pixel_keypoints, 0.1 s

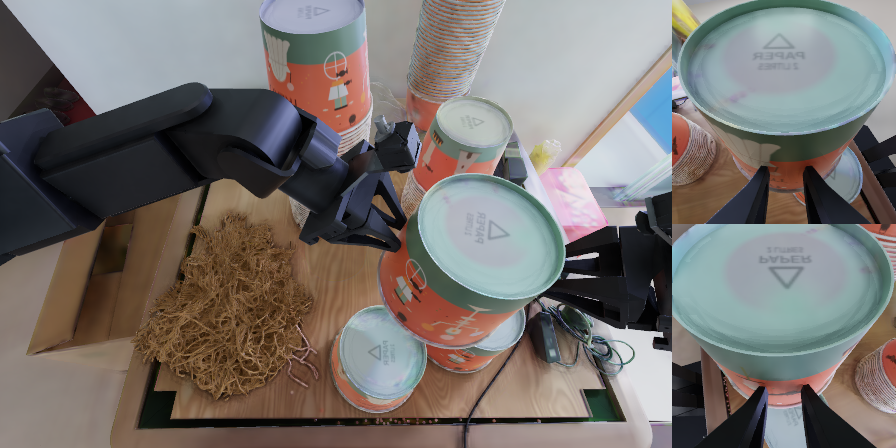R 209 52 307, -75 7 65, 33 -82 47, 25. L 65 11 325, 78 51 38, -31 82 -47, 25. Base. Camera 609, 0 -52 -85

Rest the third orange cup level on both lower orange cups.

R867621546698630539699572536 L477446541559559537567513527 B500500500
